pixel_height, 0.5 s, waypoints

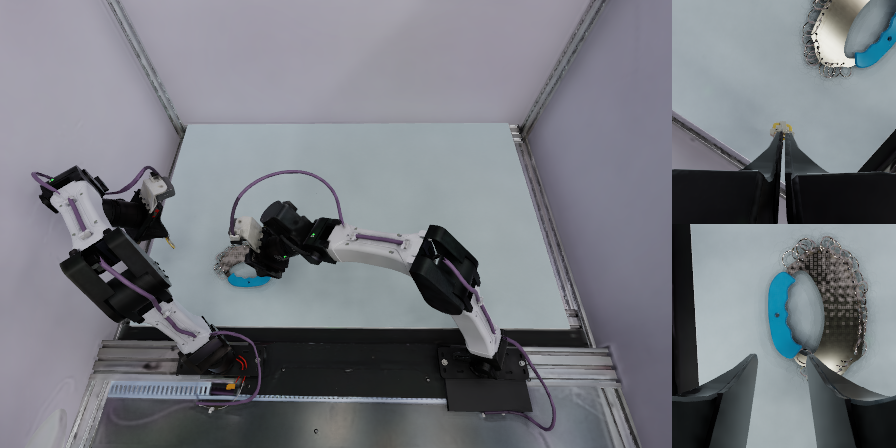R -197 829 380, -77 63 5, 8 2 100, 41. L -428 774 445, 50 79 36, 60 -2 -80, 1. Camera 939, -2 86 51, 100 2 0

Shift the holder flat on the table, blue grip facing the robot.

R287251161504515503501 L165231165500501500499
